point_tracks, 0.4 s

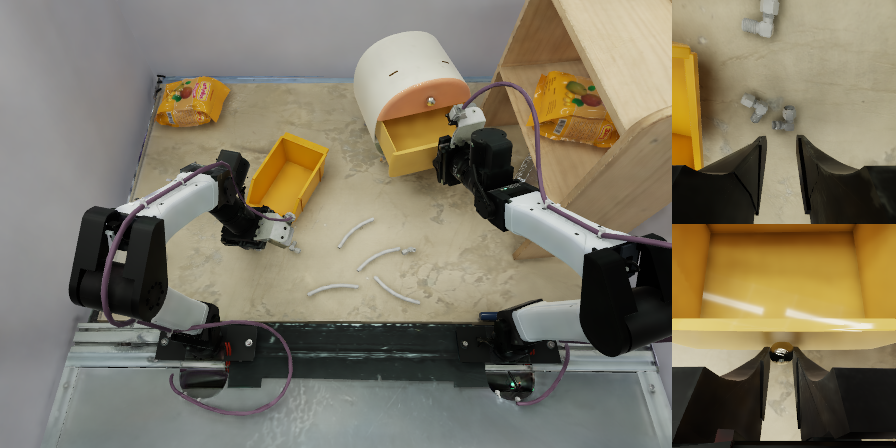R 232 -141 901, -24 -56 80, 96 -25 12, 22. L -192 34 931, 34 45 82, -23 89 -39, 32. Camera 879, -1 -46 -89
0: (469.4, 185.9, 0.805)
1: (433.3, 161.5, 0.898)
2: (451.1, 157.1, 0.903)
10: (220.8, 214.0, 0.832)
11: (247.2, 249.7, 0.921)
12: (254.4, 229.0, 0.941)

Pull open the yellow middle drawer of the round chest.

0: (478.5, 201.9, 0.787)
1: (445.4, 173.4, 0.880)
2: (454.1, 171.2, 0.882)
10: (220.8, 214.0, 0.832)
11: (247.2, 249.9, 0.921)
12: (254.5, 228.9, 0.942)
